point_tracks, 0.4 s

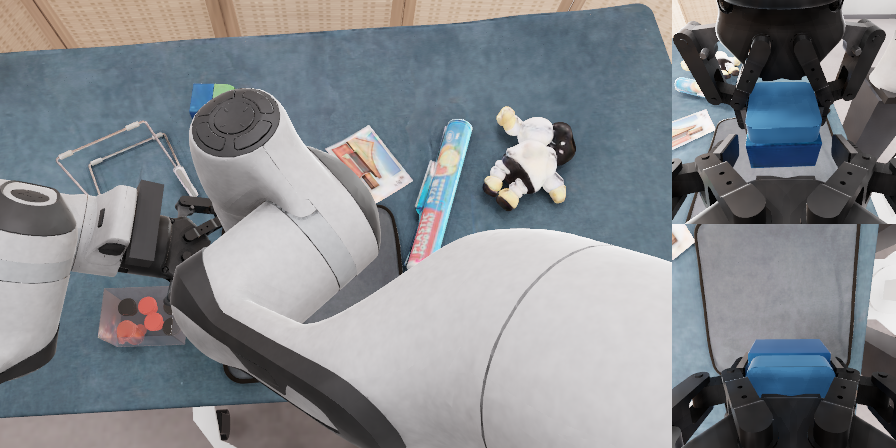R -77 48 714, 0 39 92, 5 92 -39, 59. L -116 49 708, 87 19 46, 0 92 -39, 83. Camera 872, 0 -38 -93
0: (267.1, 225.3, 0.603)
1: (277.4, 232.3, 0.729)
2: (278.1, 289.4, 0.699)
10: (153.0, 245.3, 0.653)
11: (244.4, 299.8, 0.688)
12: (249.3, 224.9, 0.728)

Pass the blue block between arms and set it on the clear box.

0: (266.4, 224.4, 0.603)
1: (277.0, 245.3, 0.721)
2: (277.3, 273.7, 0.706)
10: (155.2, 247.1, 0.653)
11: (248.6, 274.8, 0.702)
12: (249.4, 245.9, 0.717)
